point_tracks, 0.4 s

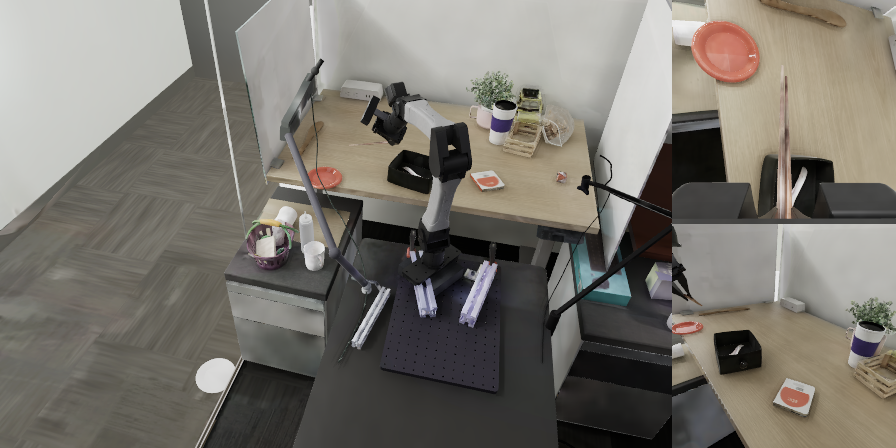R 190 -271 1713, -27 20 94, 39 -87 29, 9. Camera 1354, -1 -76 -66
0: (407.7, 128.9, 1.600)
1: (391.6, 146.0, 1.709)
2: (394.8, 138.8, 1.717)

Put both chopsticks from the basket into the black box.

0: (426.5, 137.7, 1.589)
1: (413.7, 151.3, 1.705)
2: (417.0, 146.7, 1.709)
